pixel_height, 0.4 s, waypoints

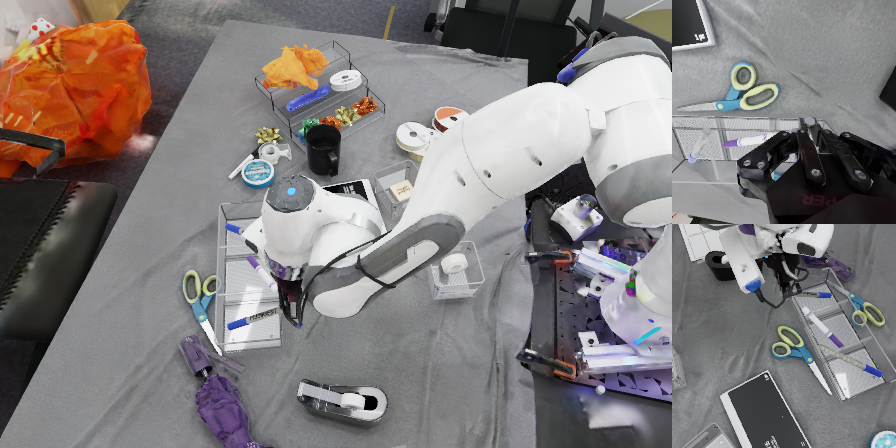R -83 936 463, -6 100 0, 9 0 -100, 13. Camera 1019, 0 82 57, 100 0 0

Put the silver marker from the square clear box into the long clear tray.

R290305079500498502487
